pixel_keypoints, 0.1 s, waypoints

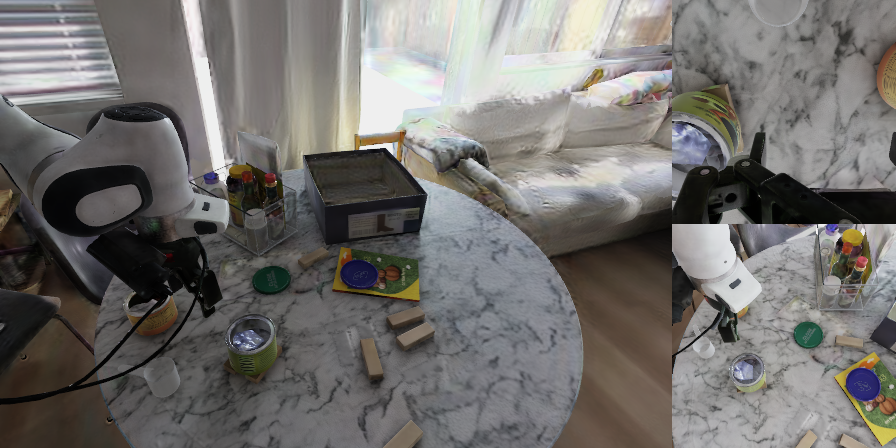R -254 140 657, -3 81 58, -80 -37 48, 90. Camera 592, 1 -82 -58

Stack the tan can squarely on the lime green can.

R286524514327622514289586506
